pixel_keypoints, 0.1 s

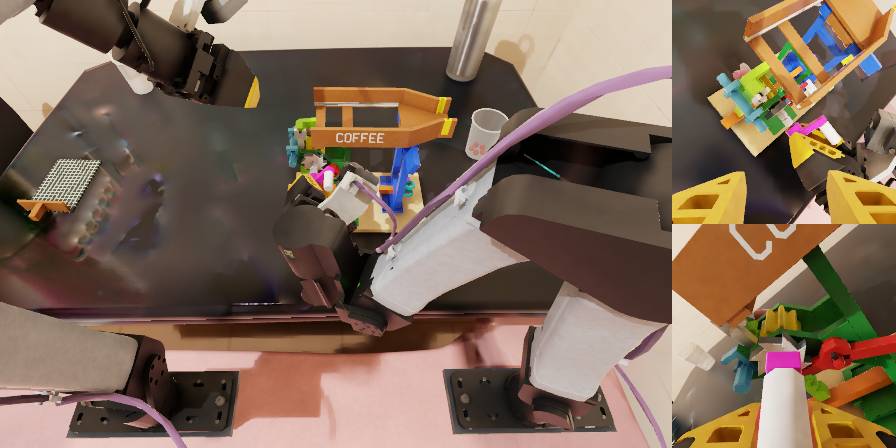R -32 -59 545, -10 -74 66, 77 36 52, 19. L -116 -157 438, 61 17 77, 71 31 -63, 36. Camera 547, 0 -57 -82

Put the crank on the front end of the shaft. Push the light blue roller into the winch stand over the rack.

R485532500473436510484444491 L303223500419310497392304503
